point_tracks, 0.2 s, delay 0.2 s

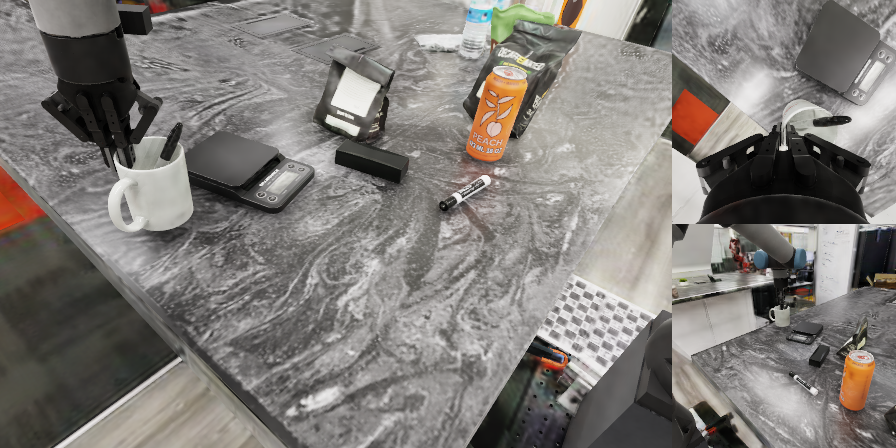R -269 -85 545, -7 75 65, 100 3 7, 6. Camera 416, 6 -76 -65
0: (91.0, 59.4, 0.467)
1: (108.3, 155.4, 0.544)
2: (130.3, 156.3, 0.546)

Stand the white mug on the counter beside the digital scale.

0: (93.0, 63.4, 0.471)
1: (113.1, 158.4, 0.549)
2: (129.6, 159.1, 0.550)
